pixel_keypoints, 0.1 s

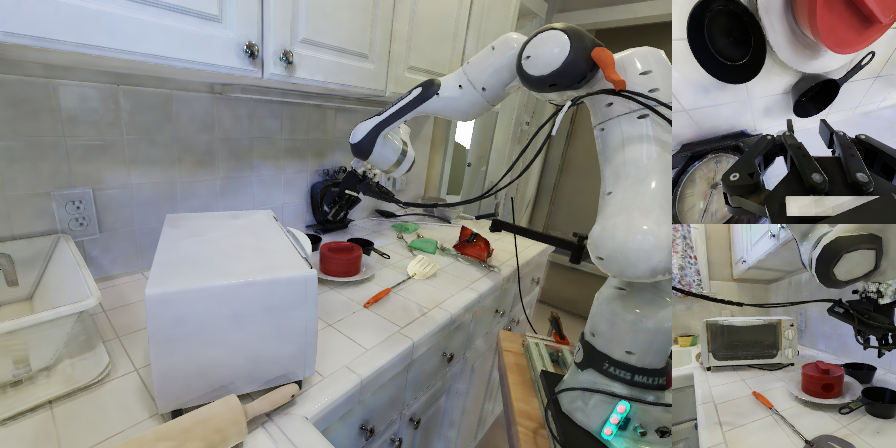R -19 -26 1059, -56 74 37, -65 -11 -75, 40. Camera 417, 6 -95 -30

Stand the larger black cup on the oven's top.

R514443515497486514488486519
